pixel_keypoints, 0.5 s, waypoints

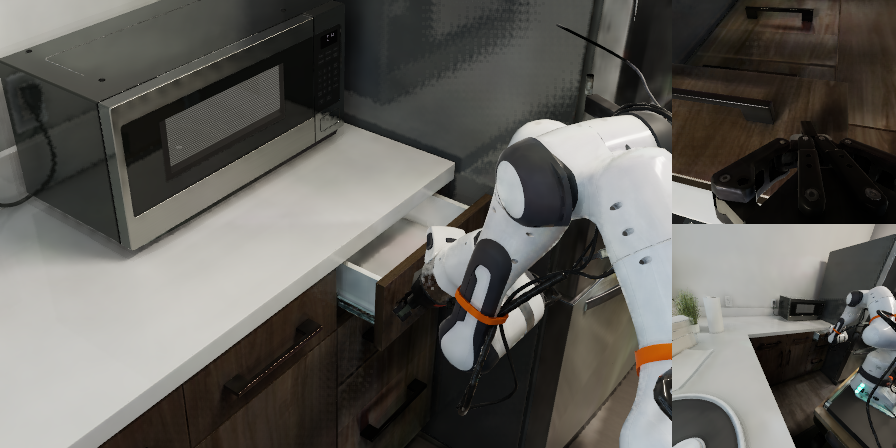R 125 147 1600, -33 32 89, -67 58 -46, 0. Camera 909, 0 -83 -56

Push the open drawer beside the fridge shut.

R562577527537589525529602524
